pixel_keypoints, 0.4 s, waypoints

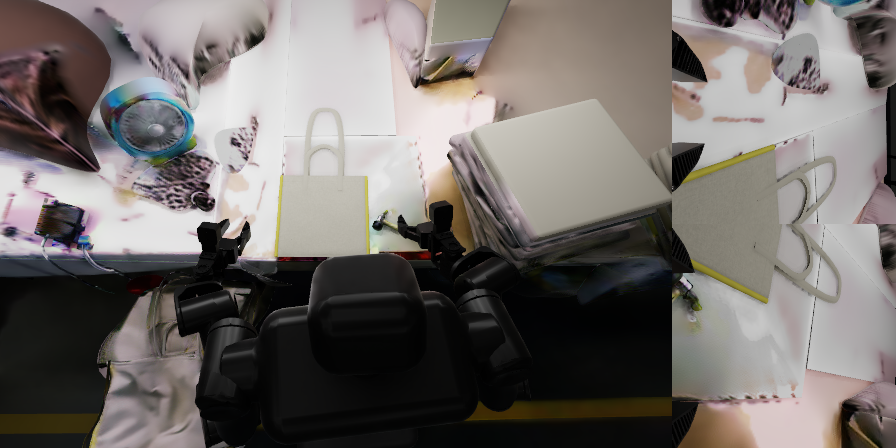R 234 -37 998, -20 -53 82, 97 -24 9, 94. L -298 1 1017, 11 -59 80, 99 13 -4, 51. Camera 1080, 0 -35 -94

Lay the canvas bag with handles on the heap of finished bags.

L433500621447458594428457592
